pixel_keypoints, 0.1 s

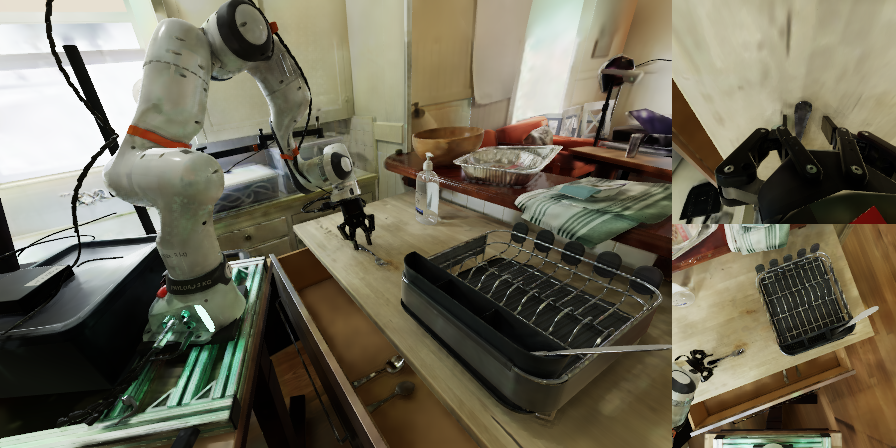R 93 72 940, 28 95 9, 88 -30 38, 50. Camera 497, -11 -89 -44

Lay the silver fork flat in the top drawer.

R517482500519535502534527498
